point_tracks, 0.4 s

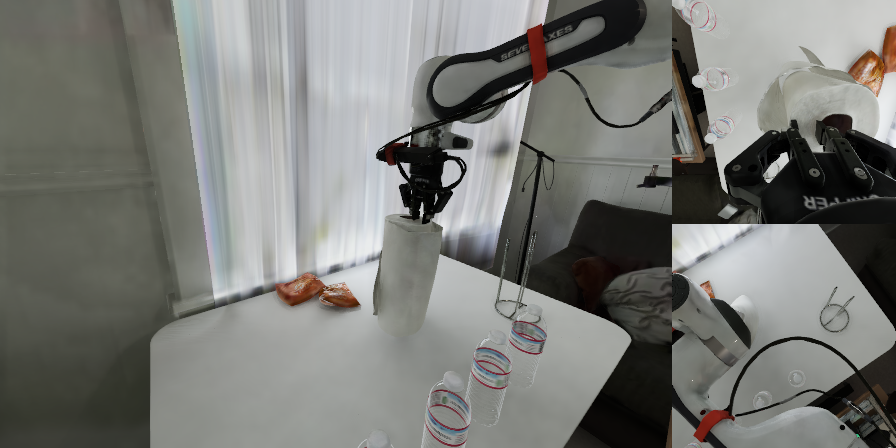R 204 -3 653, -1 96 27, -57 -23 79, 27. Camera 533, 1 -96 -30
0: (425.5, 172.4, 0.621)
1: (428.6, 224.9, 0.634)
2: (412.7, 220.6, 0.672)

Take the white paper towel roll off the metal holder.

0: (420.5, 200.8, 0.634)
1: (418.8, 249.4, 0.662)
2: (412.4, 246.8, 0.678)
